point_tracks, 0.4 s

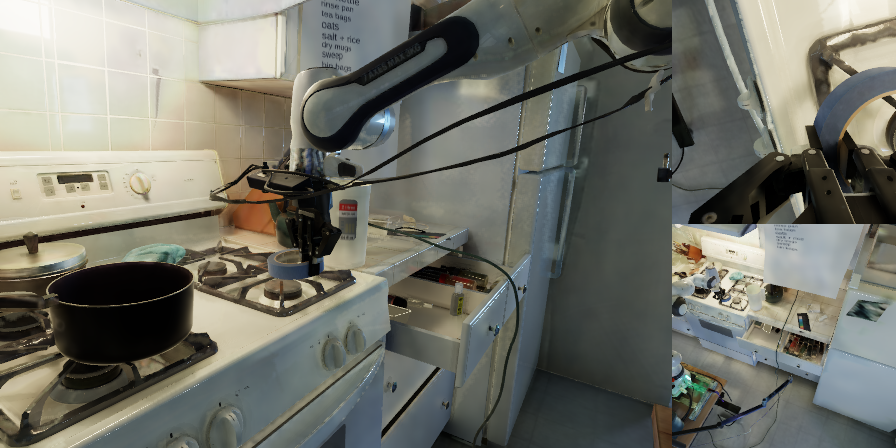R -48 80 783, -5 98 21, -67 -18 72, 18. Camera 317, 5 -98 -20
0: (312.7, 203.4, 0.759)
1: (316.7, 270.1, 0.770)
2: (303.9, 264.9, 0.797)

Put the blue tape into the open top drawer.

0: (388.7, 199.6, 0.832)
1: (385.8, 259.7, 0.846)
2: (382.5, 256.9, 0.866)
